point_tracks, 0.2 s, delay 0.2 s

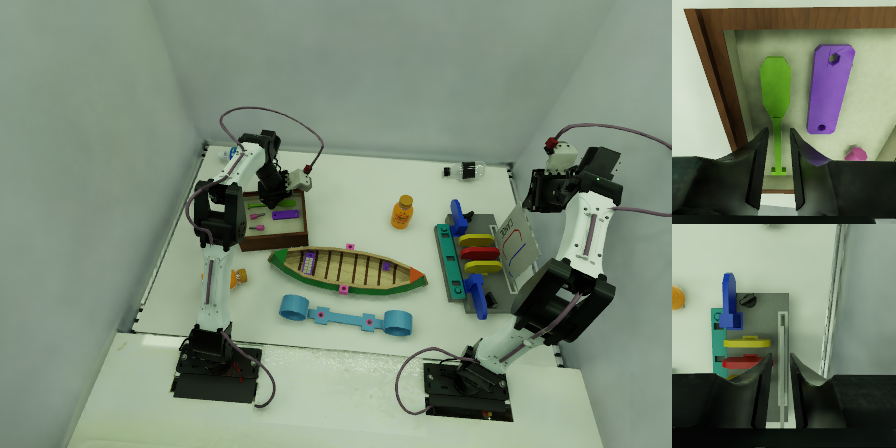R 497 -55 901, -3 -17 98, 100 0 3, 18. L -199 -67 1113, 22 52 83, 11 83 -55, 22. Camera 944, 2 -56 -83
0: (561.5, 208.4, 0.783)
1: (523.1, 202.4, 0.900)
2: (537.8, 202.4, 0.901)
10: (257.6, 179.0, 1.014)
11: (273.1, 208.0, 1.101)
12: (273.0, 197.5, 1.124)

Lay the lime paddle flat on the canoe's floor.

0: (561.6, 208.4, 0.782)
1: (523.0, 202.3, 0.900)
2: (537.9, 202.3, 0.901)
10: (257.6, 179.3, 1.015)
11: (273.2, 208.0, 1.103)
12: (273.0, 198.2, 1.124)
